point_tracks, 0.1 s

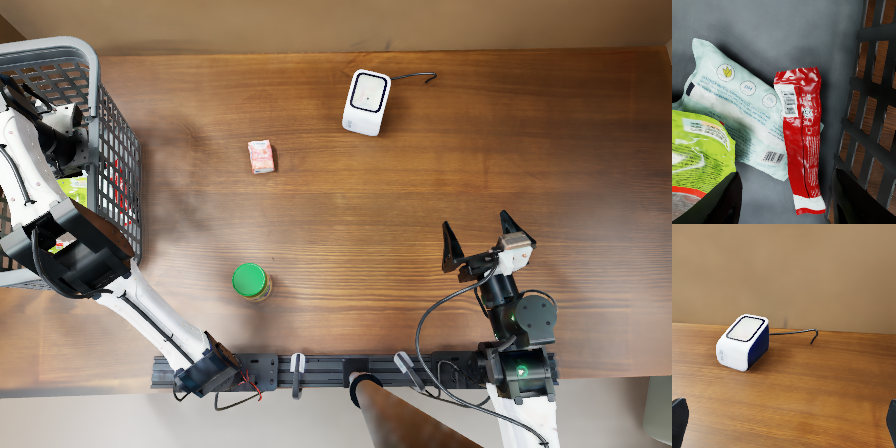R 246 1 734, -19 -92 33, 98 -18 8, 104. L -487 -112 831, -1 17 99, 97 -24 5, 44. Camera 893, 0 -30 -95
0: (498.8, 291.4, 0.694)
1: (442.5, 230.7, 0.729)
2: (510.1, 218.1, 0.739)
10: (49.0, 146.5, 0.712)
11: (105.8, 163.8, 0.832)
12: (73.3, 171.4, 0.829)

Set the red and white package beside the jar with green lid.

0: (498.8, 291.4, 0.694)
1: (442.6, 230.6, 0.729)
2: (510.2, 218.0, 0.739)
10: (52.1, 146.7, 0.718)
11: (109.3, 163.6, 0.837)
12: (78.0, 170.6, 0.836)
